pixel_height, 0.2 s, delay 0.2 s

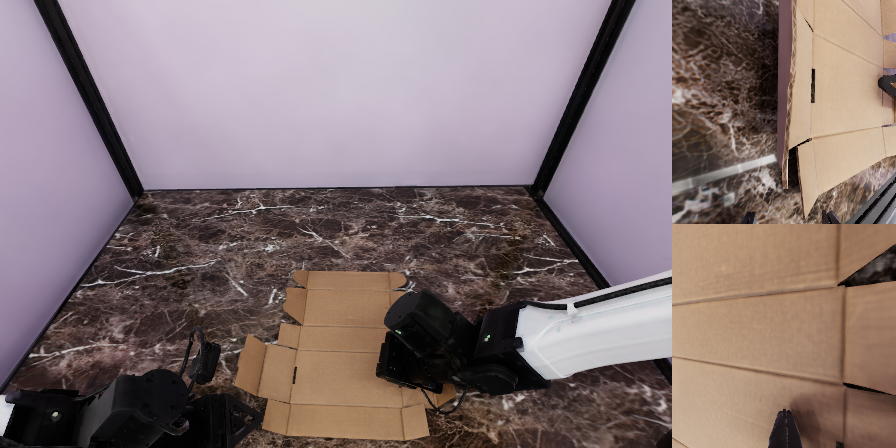R 75 560 292, -42 81 40, 87 49 -6, 0. L -139 547 197, 63 68 37, 74 -67 -3, 34. Camera 580, -1 65 76, 100 1 0

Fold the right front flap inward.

R388369008499500499500 L258419032502499490501
